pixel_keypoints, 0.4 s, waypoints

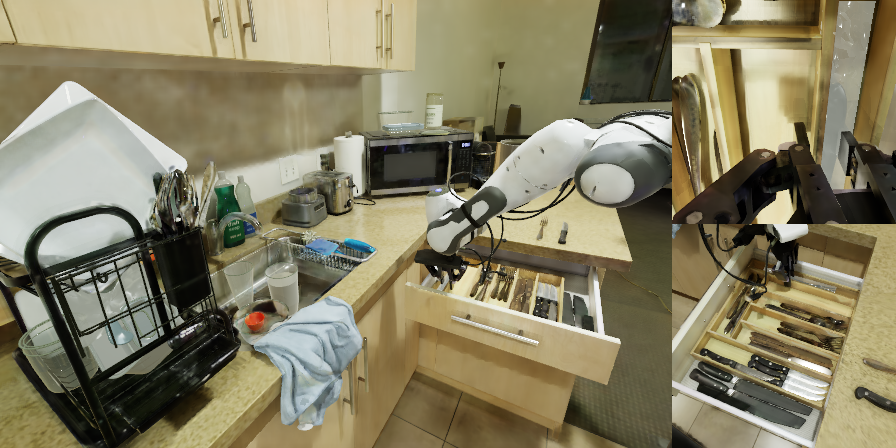R 374 203 1092, 23 86 45, -81 -8 57, 25. Camera 498, -6 -93 -37

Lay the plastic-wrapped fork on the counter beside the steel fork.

R607538500618584496608582492
